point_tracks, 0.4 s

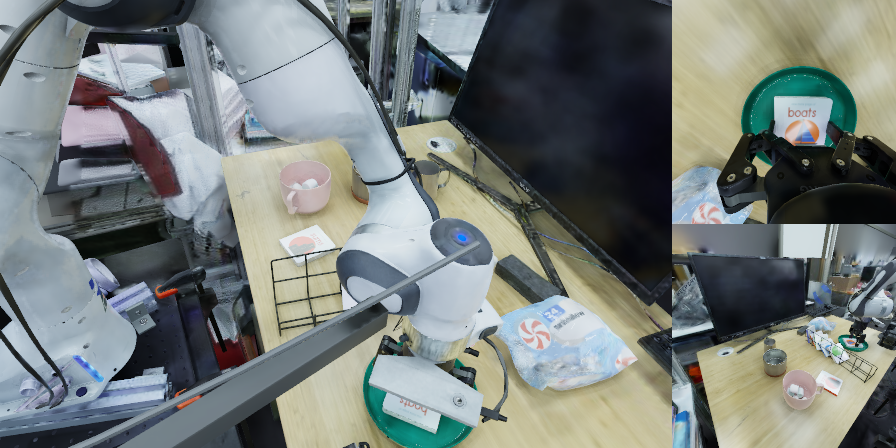R 131 274 674, -2 75 66, -91 -29 30, 87. Camera 667, 0 -75 -66
0: (429.1, 352.4, 0.595)
1: (449.5, 407.0, 0.658)
2: (385.4, 380.1, 0.690)

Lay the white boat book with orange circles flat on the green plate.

0: (432.4, 353.1, 0.593)
1: (448.9, 405.8, 0.658)
2: (391.8, 381.9, 0.687)
